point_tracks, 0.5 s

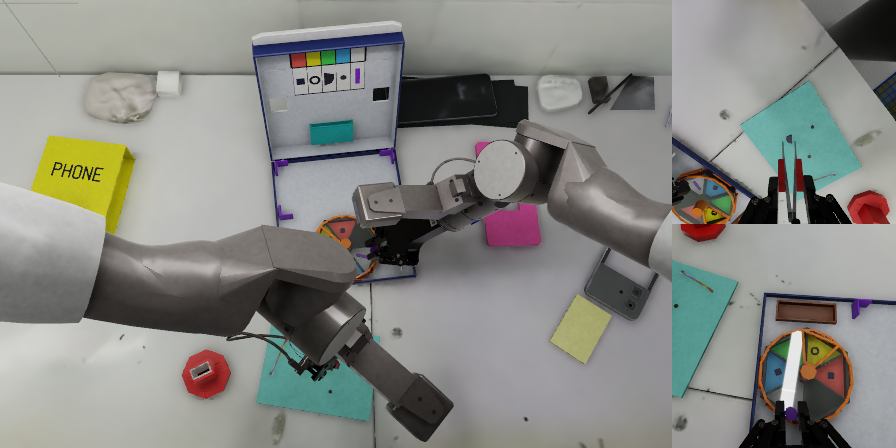R 54 36 863, -58 38 72, -18 -92 34, 11. L 0 158 742, 7 38 92, -64 72 -25, 23. Camera 863, 1 -34 -94
0: (432.8, 217.0, 0.777)
1: (376.3, 259.5, 0.858)
2: (371.9, 239.0, 0.868)
10: (327.6, 331.5, 0.632)
11: (324.6, 366.5, 0.737)
12: (347.2, 339.3, 0.747)

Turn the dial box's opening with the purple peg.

0: (433.5, 205.7, 0.784)
1: (377.0, 247.0, 0.866)
2: (373.5, 230.6, 0.875)
10: (327.8, 331.9, 0.634)
11: (325.4, 365.9, 0.739)
12: (346.6, 340.3, 0.750)
